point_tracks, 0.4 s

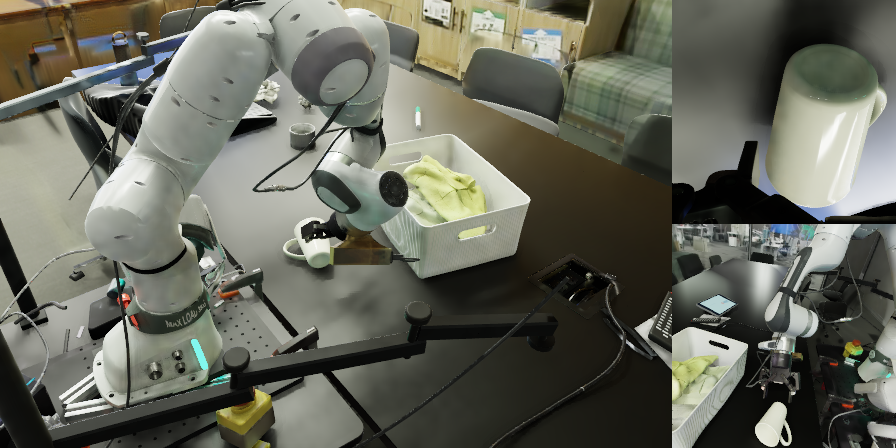R -27 38 1324, -39 31 87, -92 -3 -40, 89. Camera 879, 0 -82 -58
0: (345.0, 224.8, 1.220)
1: (345.5, 240.7, 1.346)
2: (302.9, 239.7, 1.302)

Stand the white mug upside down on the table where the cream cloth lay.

0: (338.5, 243.9, 1.261)
1: (335.8, 248.7, 1.392)
2: (295.3, 248.9, 1.341)
